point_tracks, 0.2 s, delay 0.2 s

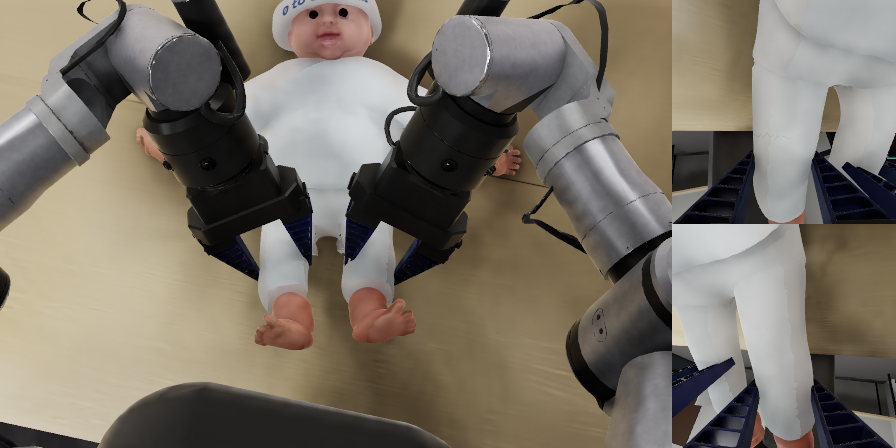R 37 48 925, -39 62 68, 89 43 12, 47. L -57 44 943, 35 66 67, 92 -37 -12, 53. Camera 1055, 0 -17 -99
0: (422.9, 195.9, 0.844)
1: (342.6, 255.9, 0.921)
2: (398.7, 282.9, 0.929)
10: (235.3, 188.8, 0.863)
11: (314.2, 252.6, 0.939)
12: (252.3, 277.5, 0.947)

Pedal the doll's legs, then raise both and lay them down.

0: (422.7, 196.0, 0.844)
1: (343.5, 256.6, 0.921)
2: (397.4, 282.5, 0.929)
10: (235.2, 188.7, 0.863)
11: (312.4, 253.2, 0.939)
12: (253.8, 276.8, 0.947)
